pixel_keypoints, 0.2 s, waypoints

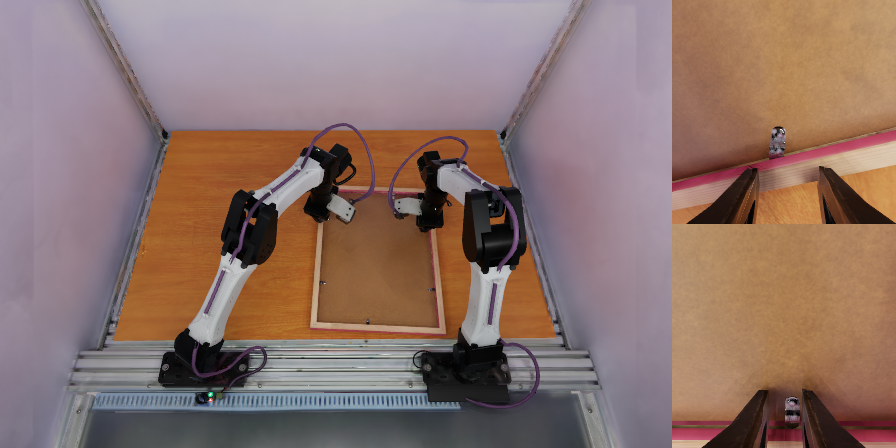R 250 5 1093, 0 52 85, 8 -85 52, 16. L -42 -27 1097, -4 48 88, -36 81 -46, 32. Camera 967, 1 -51 -86

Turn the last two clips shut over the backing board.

R596468506587514504587494508 L489447476489489484495470478
